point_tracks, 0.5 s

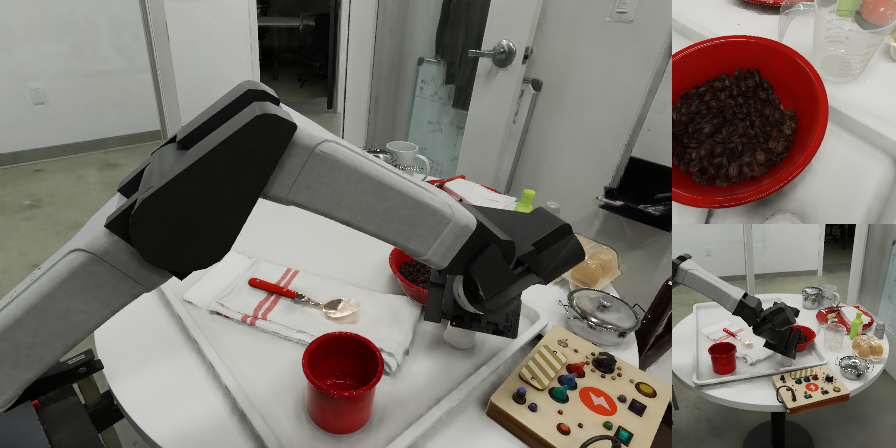R 182 140 591, 18 18 97, 96 16 -21, 62. Camera 449, 4 -86 -50
0: (475.4, 326.7, 0.475)
1: (434.1, 316.1, 0.599)
2: (493.5, 328.2, 0.582)

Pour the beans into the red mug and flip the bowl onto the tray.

0: (479.2, 296.4, 0.434)
1: (436.3, 293.6, 0.558)
2: (499.3, 304.0, 0.540)
